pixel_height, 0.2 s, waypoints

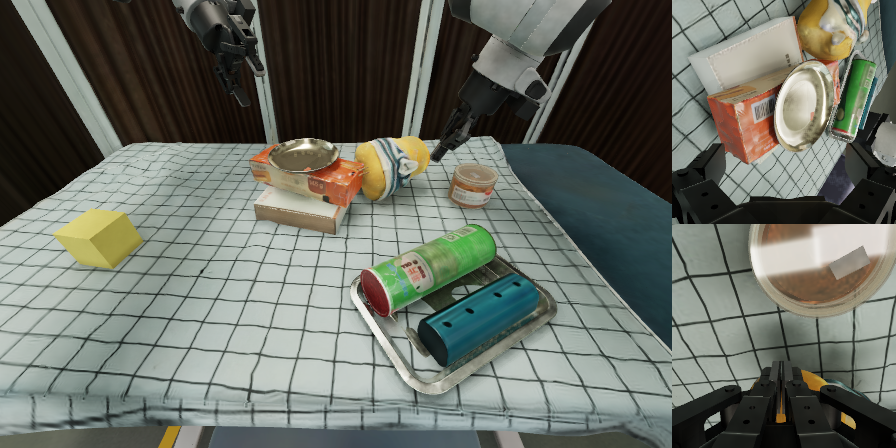R 215 248 535, -37 92 12, -25 2 -97, 1. L -170 128 583, 51 72 -47, 57 -69 -44, 85. Camera 340, -1 64 77, 100 2 0

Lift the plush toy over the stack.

R430122165497519498499 L252089212500500500501
